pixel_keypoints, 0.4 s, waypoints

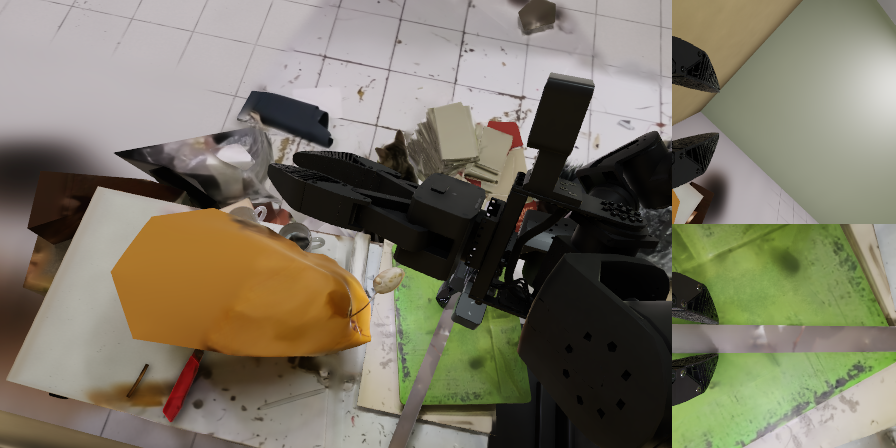R 249 180 1021, -10 56 82, -90 -40 17, 30. L -39 -51 421, -89 -36 28, 41 -34 85, 40. Camera 1050, 0 -38 -92

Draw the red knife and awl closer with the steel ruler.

R637582486623624490614618485 L583487500471404496440426505
